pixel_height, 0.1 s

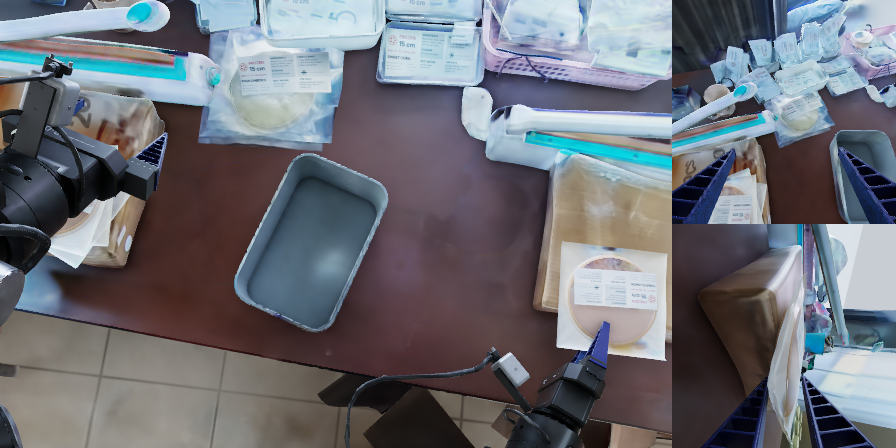R 368 1013 102, 46 23 86, 11 -97 20, 35. L -241 748 308, 33 58 75, 92 -1 -39, 103. Camera 1095, 0 97 25, 100 0 0

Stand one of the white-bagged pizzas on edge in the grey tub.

R600330087500500500465
